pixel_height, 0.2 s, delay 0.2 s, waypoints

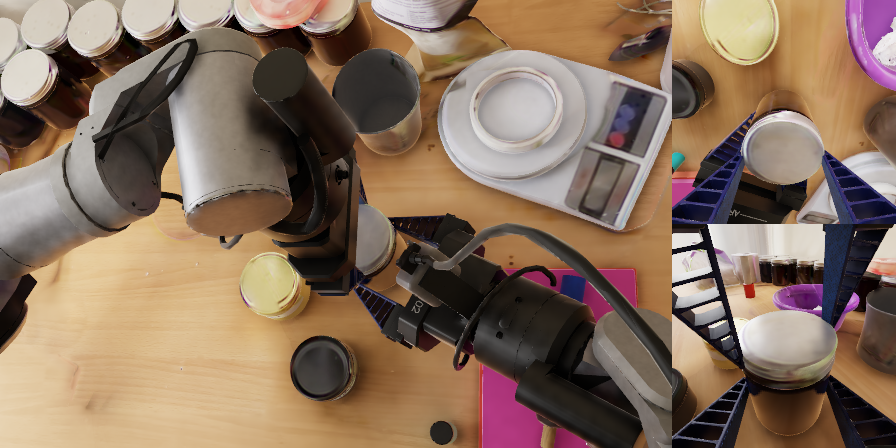R -167 698 180, -84 21 51, 52 0 86, 72. L -169 649 183, 0 100 0, 6 0 100, 73. Camera 740, -27 92 28, 96 28 0

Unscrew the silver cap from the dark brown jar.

R373252042500501500459 L357239095500460500460
